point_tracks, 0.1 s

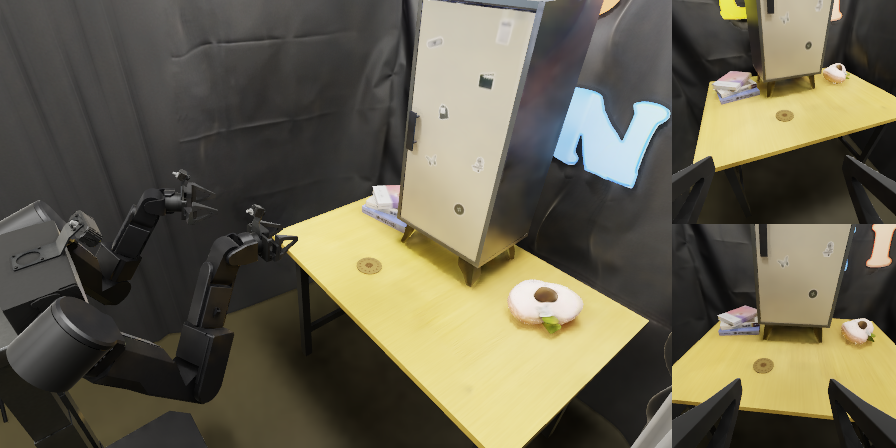R -132 26 1101, 76 -24 60, 64 41 -65, 68. L -380 -63 1272, 94 2 35, 29 53 -79, 99. Base. Camera 1035, 0 -83 -56
0: (246.3, 246.2, 1.029)
1: (277.4, 227.1, 1.129)
2: (296.0, 241.0, 1.072)
10: (170.8, 202.1, 1.230)
11: (213.7, 213.5, 1.225)
12: (211.8, 194.3, 1.320)
base: (0.000, 0.000, 0.000)

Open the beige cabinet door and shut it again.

0: (239.5, 227.8, 1.027)
1: (270.9, 207.9, 1.124)
2: (288.7, 221.2, 1.073)
10: (167.1, 194.5, 1.215)
11: (210.0, 205.3, 1.205)
12: (209.3, 186.2, 1.300)
